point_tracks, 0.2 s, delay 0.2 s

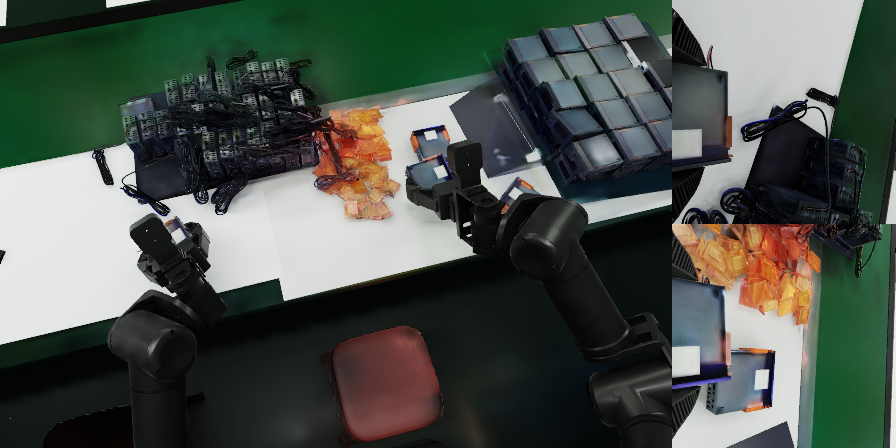R 190 -102 923, -25 -45 86, 95 -30 12, 81. L -327 32 877, -48 -34 81, 79 -56 23, 81. Camera 885, 0 -38 -92
0: (456.5, 197.9, 0.821)
1: (405.7, 181.7, 0.917)
2: (450.8, 167.6, 0.930)
10: (181.1, 265.5, 0.780)
11: (191.1, 225.6, 0.889)
12: (145.8, 255.1, 0.865)

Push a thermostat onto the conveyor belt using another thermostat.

0: (476.8, 190.0, 0.824)
1: (431.4, 170.7, 0.924)
2: (468.7, 162.6, 0.931)
10: (181.3, 265.5, 0.780)
11: (186.9, 228.4, 0.887)
12: (150.5, 252.1, 0.868)
